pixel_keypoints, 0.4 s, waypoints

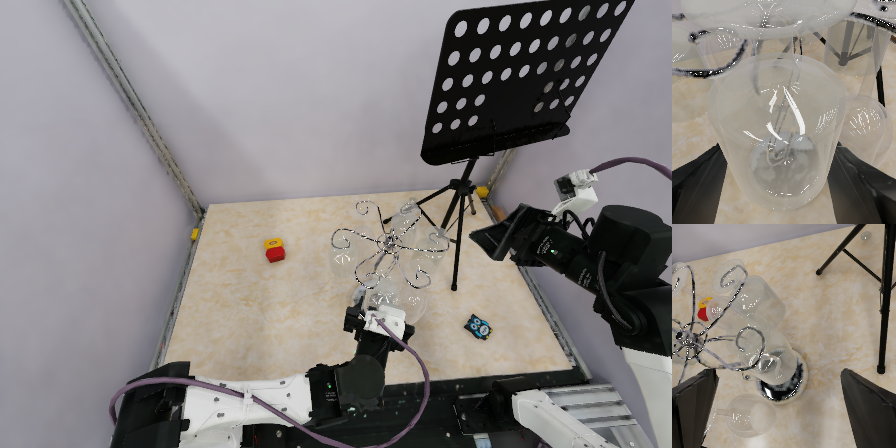R 304 21 550, -33 -47 82, 90 10 43, 86. L 93 171 605, 28 -76 59, 96 23 -16, 69. Camera 845, -2 -64 -77

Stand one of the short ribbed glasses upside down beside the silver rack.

R716574500 L513733483552655474519633479
